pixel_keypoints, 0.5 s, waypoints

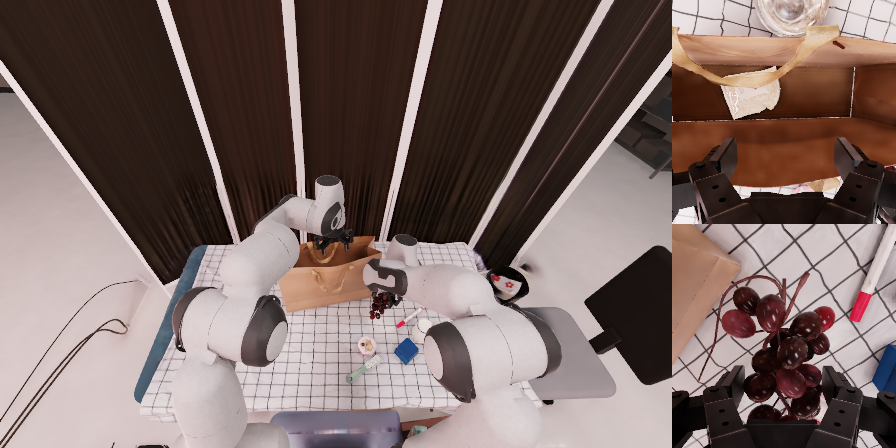R 178 295 1105, -13 75 65, 79 47 -40, 58. L -3 98 1073, 6 69 72, 97 -20 11, 72. Camera 1129, 3 -70 -71

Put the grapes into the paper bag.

R551586428531611415540613453 L475521368505546358477561387
